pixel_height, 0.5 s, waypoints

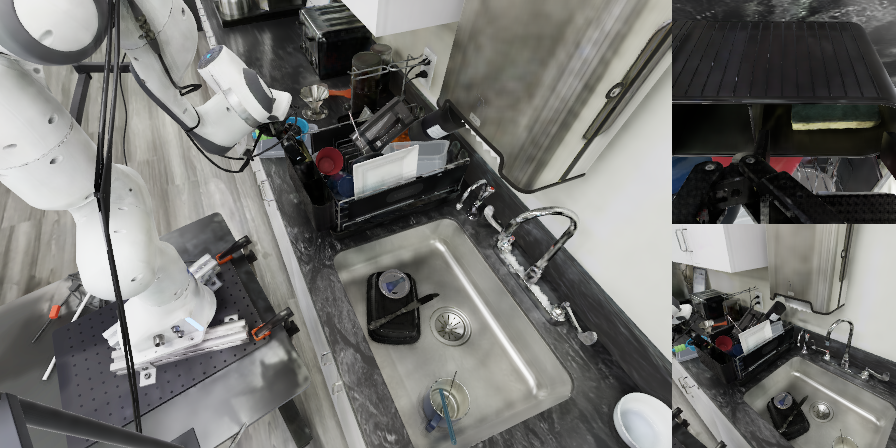R -105 674 767, 44 88 18, -39 0 92, 80. Camera 841, 0 80 60, 100 0 0

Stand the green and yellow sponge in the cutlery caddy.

R295132229494499513499
